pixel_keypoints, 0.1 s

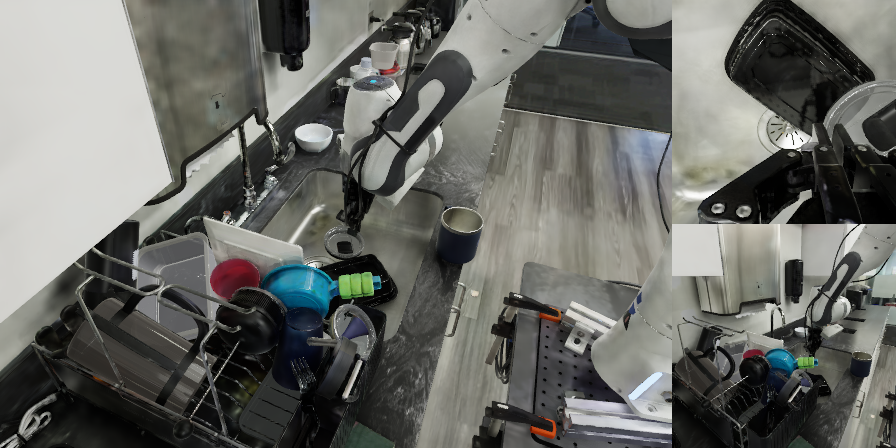R 40 10 982, -6 71 70, -53 57 -63, 9. Camera 705, 0 -77 -63

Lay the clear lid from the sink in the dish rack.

R539423408533484419528494424
